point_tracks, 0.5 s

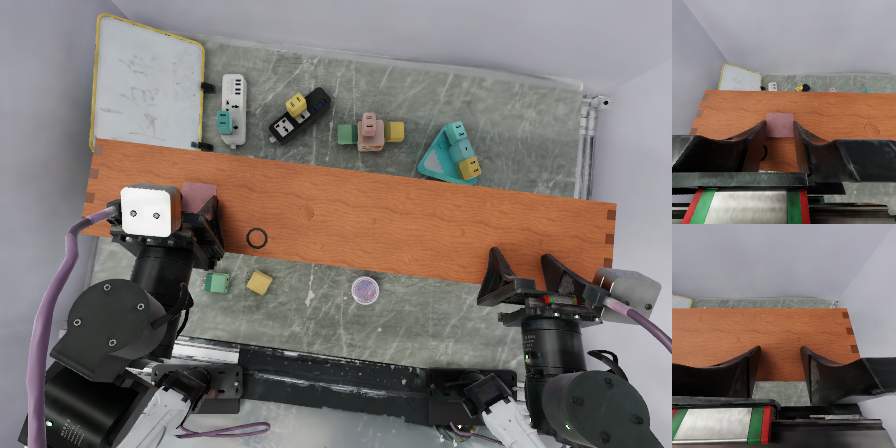R 241 43 466, 10 -91 41, 99 11 0, 66. L -183 -30 466, 5 -90 43, 100 8 5, 44. Camera 853, 1 -7 -100
0: (534.6, 355.6, 0.417)
1: (489.9, 253.5, 0.466)
2: (556.3, 260.7, 0.466)
10: (170.5, 292.4, 0.415)
11: (218.7, 202.9, 0.468)
12: (168.3, 198.7, 0.465)

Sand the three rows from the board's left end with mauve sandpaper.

0: (528.2, 355.4, 0.434)
1: (482.6, 260.5, 0.496)
2: (547.6, 266.8, 0.490)
10: (131.8, 285.3, 0.443)
11: (179.0, 209.0, 0.513)
12: (143.1, 205.3, 0.508)
